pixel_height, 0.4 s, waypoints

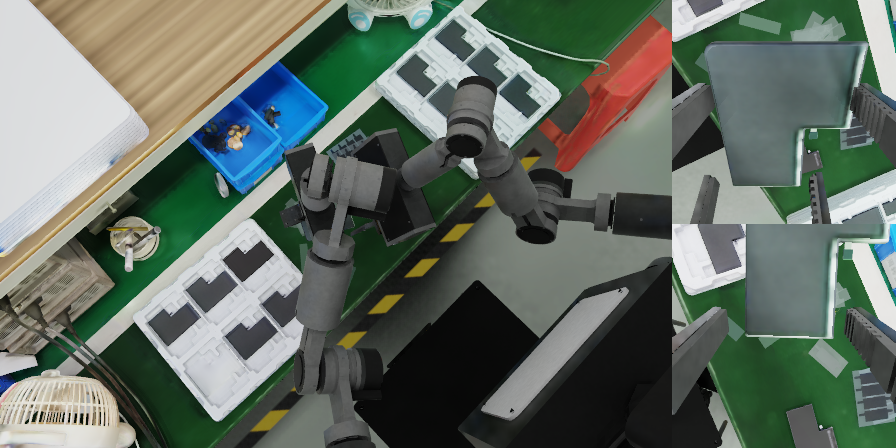R 24 938 256, -45 89 -7, -36 -11 93, 56. L -36 929 246, -5 99 9, -33 -10 94, 65. Camera 1187, 0 97 25, 100 0 0

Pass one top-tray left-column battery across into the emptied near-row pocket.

R360209262500500500499 L315219257500500500489
